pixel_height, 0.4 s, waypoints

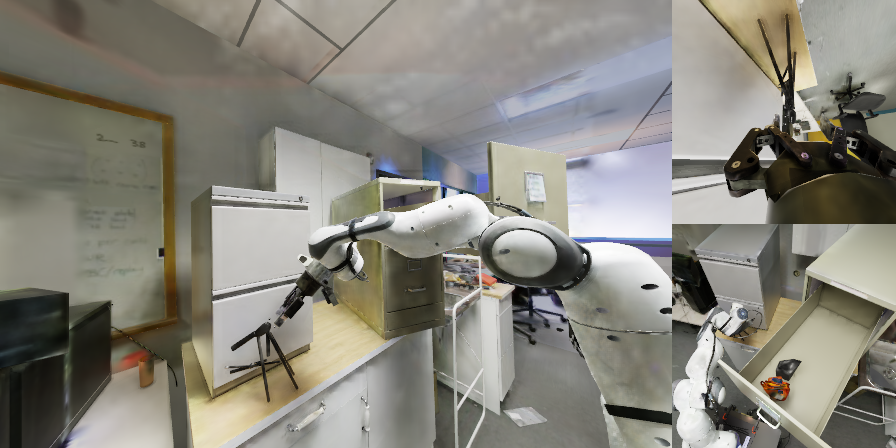R -197 292 648, -68 72 -15, 22 0 -98, 69. Camera 540, 0 -2 100, 100 3 0

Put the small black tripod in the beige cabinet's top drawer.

R264331219500500501499
